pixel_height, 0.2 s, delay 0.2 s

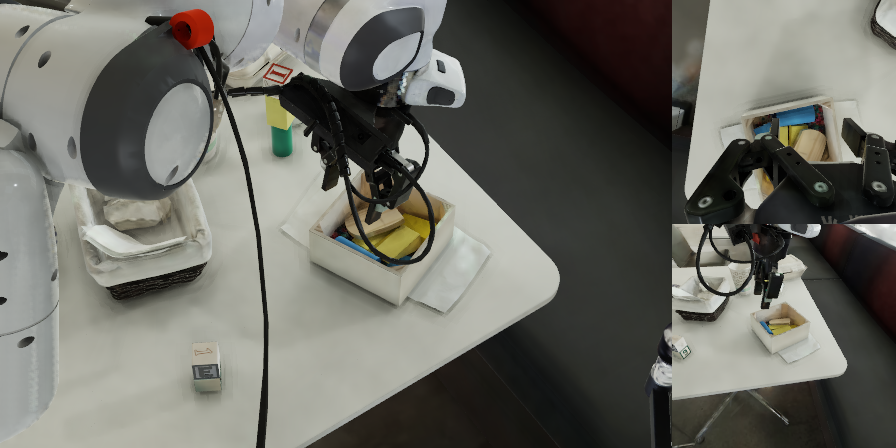R 22 1031 867, -17 97 -14, -71 -2 70, 67. Camera 1163, 0 78 63, 100 0 0

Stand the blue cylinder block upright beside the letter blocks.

R359209109495492500501
